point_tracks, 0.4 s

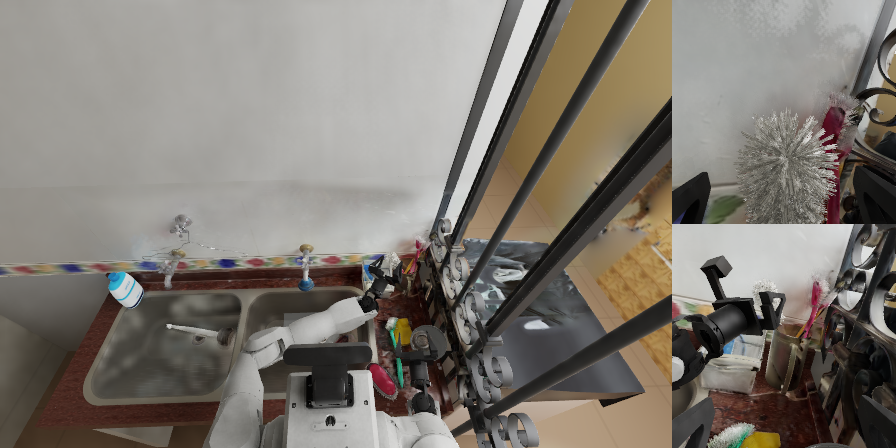R 268 387 1023, 2 -77 63, 97 -13 -19, 89. L 233 155 1241, 49 -82 31, 74 20 -64, 89. Camera 1220, -2 -68 -73
0: (418.9, 373.5, 0.947)
1: (397.5, 336.5, 1.034)
2: (429.8, 334.7, 1.013)
10: (378.8, 286.1, 1.203)
11: (403.0, 264.6, 1.206)
12: (380.5, 257.4, 1.275)

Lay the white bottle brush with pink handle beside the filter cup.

10: (380.2, 285.8, 1.207)
11: (398.4, 262.6, 1.228)
12: (387.4, 259.1, 1.262)
